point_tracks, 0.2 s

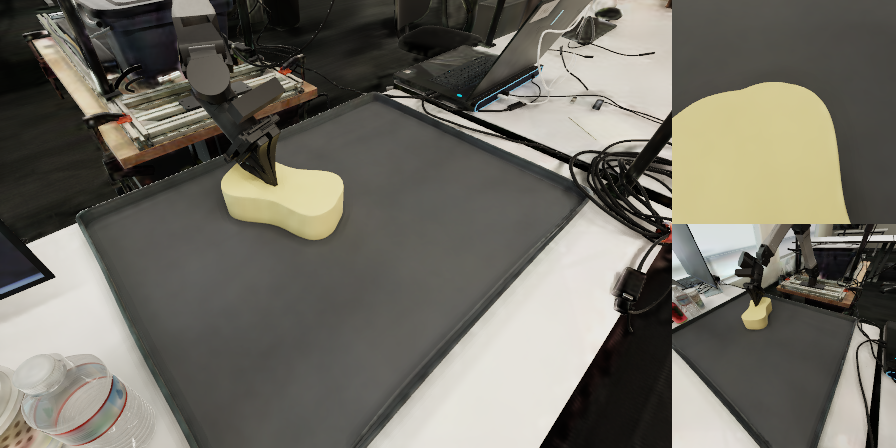R -119 -75 628, 61 76 21, -58 62 -53, 1. Camera 465, 0 -70 -72
0: (227.9, 131.0, 0.603)
1: (275.7, 180.7, 0.634)
2: (268.2, 186.9, 0.623)

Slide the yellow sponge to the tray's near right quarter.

0: (199.5, 125.9, 0.601)
1: (242.3, 181.1, 0.621)
2: (231.9, 186.6, 0.610)
